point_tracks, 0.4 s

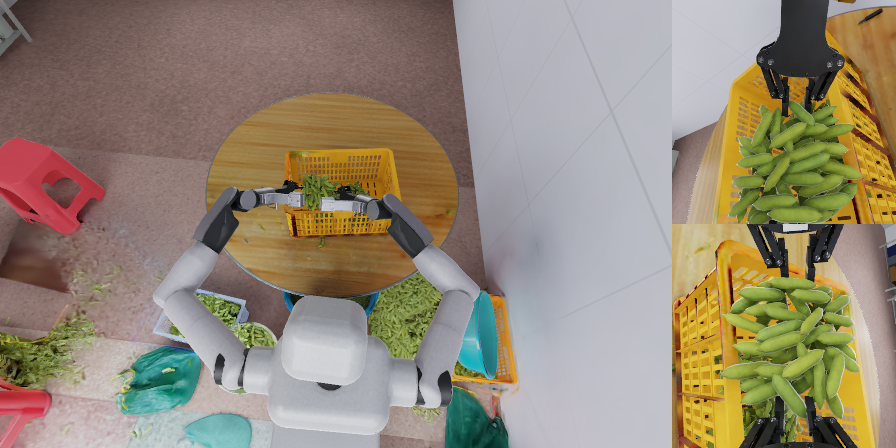R 3 -103 1269, -51 -24 83, 9 -97 -22, 18. L -129 -119 1267, 60 -18 78, 0 97 22, 18. Camera 1309, 2 -51 -86
0: (355.2, 201.6, 1.170)
1: (336.2, 200.7, 1.273)
2: (337.2, 190.4, 1.265)
10: (275.8, 195.0, 1.174)
11: (300.4, 196.4, 1.272)
12: (300.1, 186.0, 1.263)

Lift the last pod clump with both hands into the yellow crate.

0: (356.6, 196.4, 1.180)
1: (337.2, 195.6, 1.282)
2: (338.1, 185.3, 1.273)
10: (282.0, 190.5, 1.186)
11: (306.3, 192.1, 1.282)
12: (306.2, 181.8, 1.273)
